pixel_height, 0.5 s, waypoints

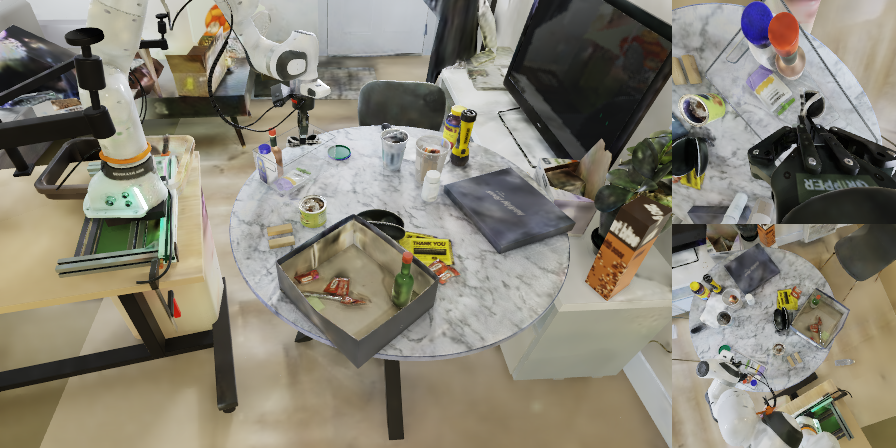R -120 788 1269, -7 99 -14, -14 12 98, 9. Camera 907, 0 68 73, 100 1 0

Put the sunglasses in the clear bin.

R306155057500500500491
